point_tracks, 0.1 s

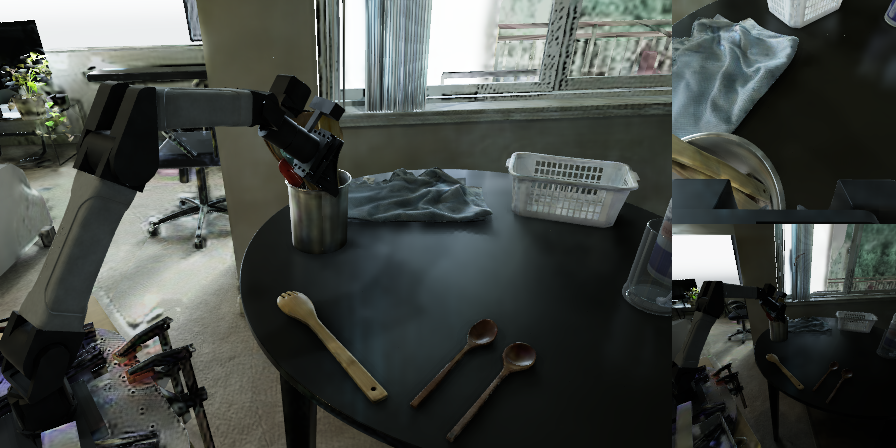R -12 -69 927, 71 40 58, 45 38 -81, 25. Camera 518, -2 -89 -46
0: (285.6, 162.4, 0.858)
1: (325.7, 187.1, 0.945)
2: (335.3, 193.9, 0.909)

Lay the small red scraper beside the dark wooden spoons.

0: (286.9, 162.9, 0.862)
1: (326.8, 186.9, 0.950)
2: (336.2, 193.9, 0.914)
